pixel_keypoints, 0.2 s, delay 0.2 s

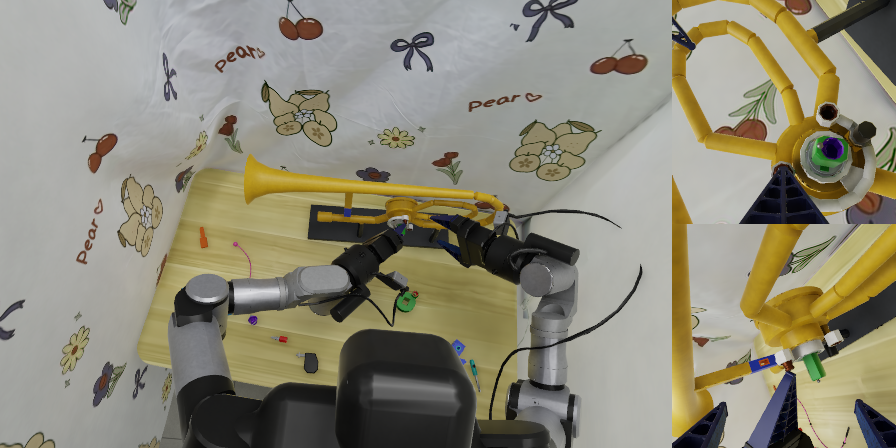R 242 15 1137, -59 -36 72, 33 71 63, 80. L 167 7 1188, 68 -44 59, -50 31 81, 0. Camera 1292, 1 -41 -91

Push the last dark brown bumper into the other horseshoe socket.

R641539500597489502605529498 L527557486553524493559518488
